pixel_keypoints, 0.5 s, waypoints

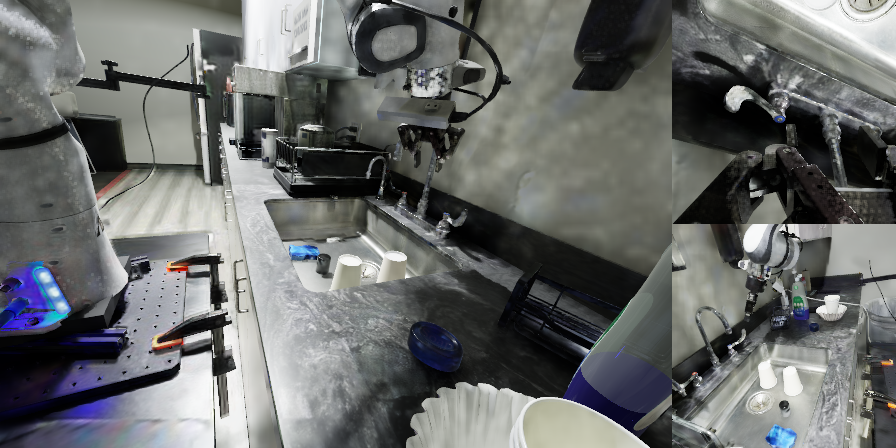R 214 -137 626, 20 71 67, -76 -33 57, 49. Camera 299, 11 -92 -39

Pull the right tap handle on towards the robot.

R640403499643472519615462499
